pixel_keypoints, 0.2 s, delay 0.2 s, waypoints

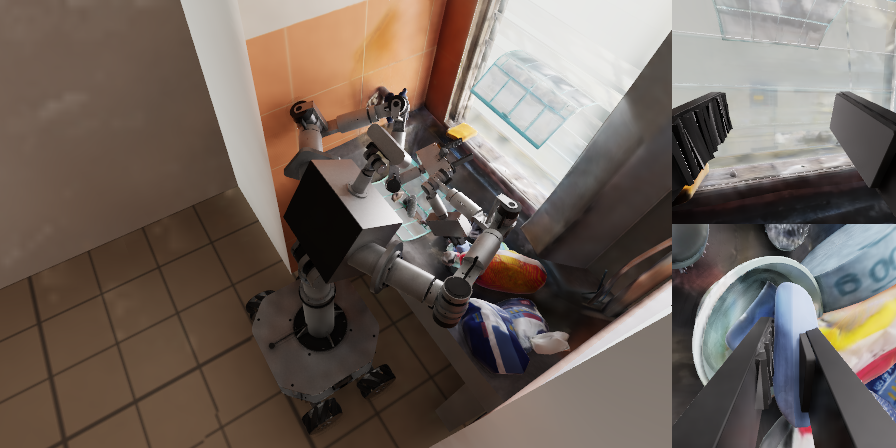R 476 87 1588, 54 71 45, 64 0 -77, 13. L 478 -279 1561, 90 -43 -12, 31 80 -52, 72. Camera 1440, 0 -55 -84

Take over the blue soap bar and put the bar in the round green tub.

R611501500622534498627535503 L598409501633402500621376500
